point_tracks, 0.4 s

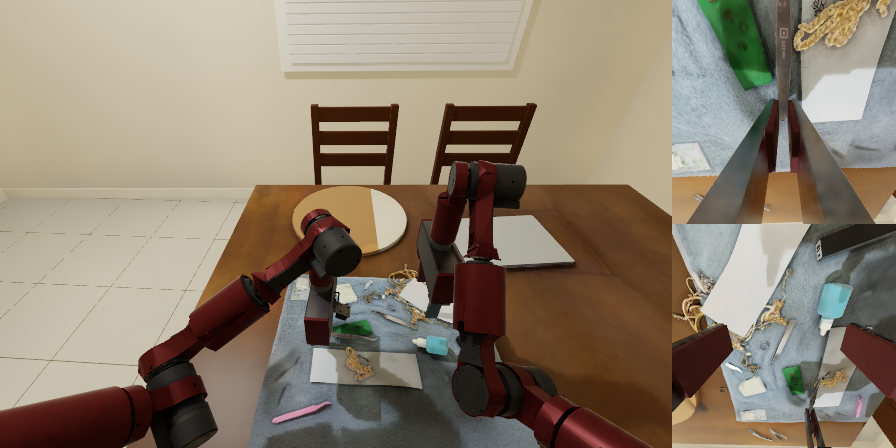R 198 153 697, 0 79 62, -3 62 -79, 92. L -25 233 695, 1 80 60, -9 60 -79, 7. Base. Camera 662, -1 -79 -61
0: (437.8, 254.3, 0.622)
1: (422.3, 275.3, 0.740)
2: (432.5, 316.0, 0.653)
10: (322.5, 294.4, 0.623)
11: (323.8, 336.6, 0.684)
12: (325.3, 325.9, 0.705)
base: (0.000, 0.000, 0.000)

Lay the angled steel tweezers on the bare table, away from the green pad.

0: (437.8, 254.3, 0.622)
1: (422.4, 275.3, 0.741)
2: (432.6, 316.0, 0.653)
10: (322.6, 289.1, 0.613)
11: (324.1, 330.8, 0.678)
12: (325.2, 322.8, 0.694)
